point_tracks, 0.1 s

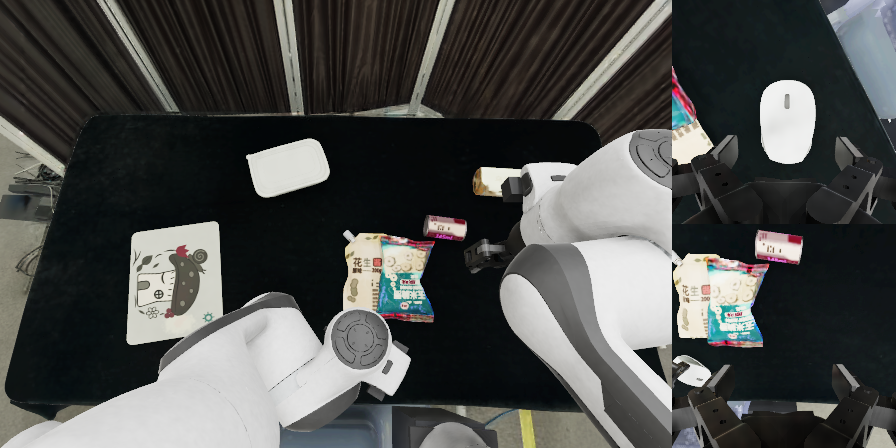R 266 68 602, -1 36 93, 100 0 1, 85. L 26 254 746, -1 36 93, -52 79 -31, 85. Camera 853, 1 -36 -93
0: (541.0, 242.3, 0.490)
1: (469.6, 266.2, 0.601)
2: (534.8, 266.2, 0.602)
10: (352.0, 348.3, 0.634)
11: (335.3, 376.0, 0.729)
12: (362.4, 328.4, 0.762)

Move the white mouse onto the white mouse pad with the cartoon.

0: (541.1, 242.4, 0.490)
1: (469.6, 266.1, 0.601)
2: (534.9, 266.2, 0.602)
10: (352.2, 349.2, 0.642)
11: (335.7, 376.4, 0.737)
12: (362.5, 329.4, 0.770)
